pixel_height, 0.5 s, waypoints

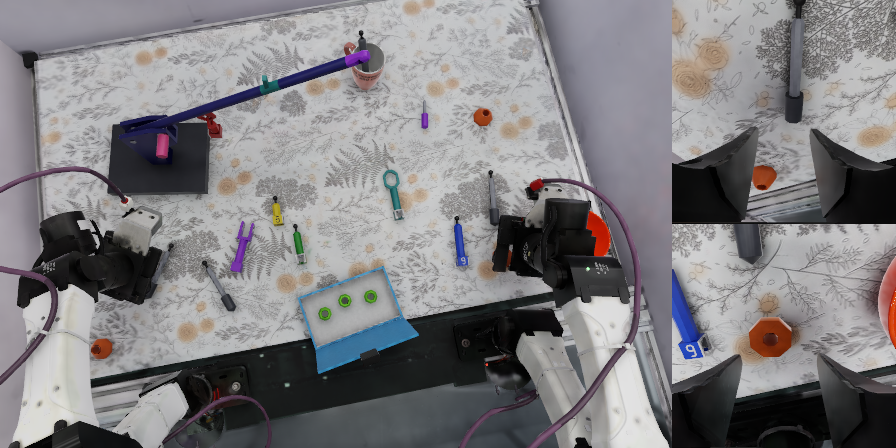R 335 826 91, 3 93 35, 100 0 -8, 63. L -376 817 44, 3 98 20, 94 5 -35, 44. Camera 883, 0 98 18, 100 0 0

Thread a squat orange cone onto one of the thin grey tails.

R514253059503499501501 L142283059499502495501
